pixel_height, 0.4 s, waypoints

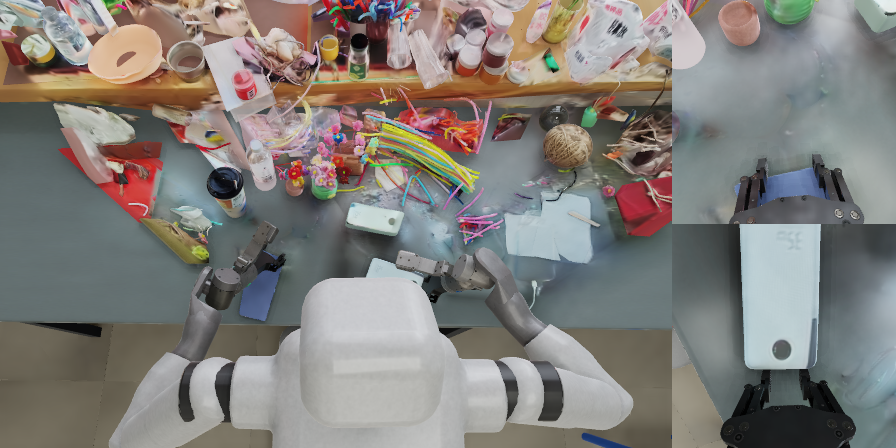R 243 1234 247, -23 97 7, 32 0 95, 31. L -162 1236 344, 33 77 55, 86 0 -51, 50. Camera 1256, 1 95 32, 100 -1 0

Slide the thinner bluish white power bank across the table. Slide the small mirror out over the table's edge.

R418283022500495501499 L271260019500512500500
